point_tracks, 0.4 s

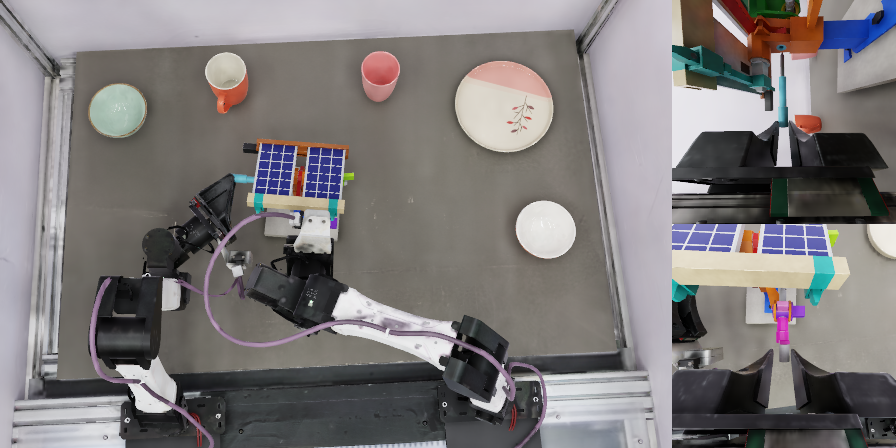R -42 57 1306, 6 -57 82, 100 6 -3, 26. L -199 -77 1366, 77 -62 16, 0 25 97, 15. Camera 1441, 0 -26 -97
0: (306.6, 299.0, 1.208)
1: (300.1, 254.7, 1.307)
2: (325.4, 256.3, 1.306)
10: (180.6, 222.9, 1.347)
11: (232.4, 186.3, 1.383)
12: (229.9, 180.9, 1.349)

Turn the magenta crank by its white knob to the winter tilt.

0: (306.6, 299.1, 1.209)
1: (302.0, 254.9, 1.307)
2: (323.7, 256.3, 1.306)
10: (180.6, 223.0, 1.347)
11: (231.9, 185.4, 1.376)
12: (230.4, 182.2, 1.357)
